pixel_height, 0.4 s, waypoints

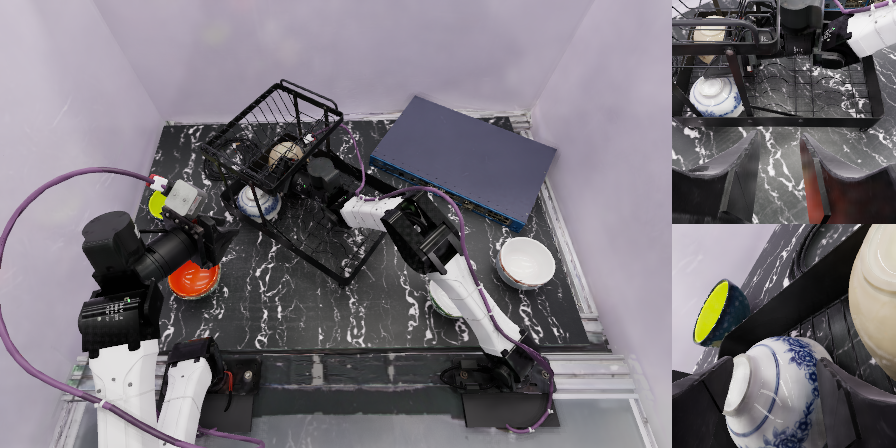R -198 771 590, -84 10 53, 42 73 53, 63. L -208 565 336, 54 27 80, 83 0 -56, 31. Camera 850, -2 86 51, 100 2 0

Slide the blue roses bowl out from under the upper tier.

R278182084494499501499 L227226285500500499499
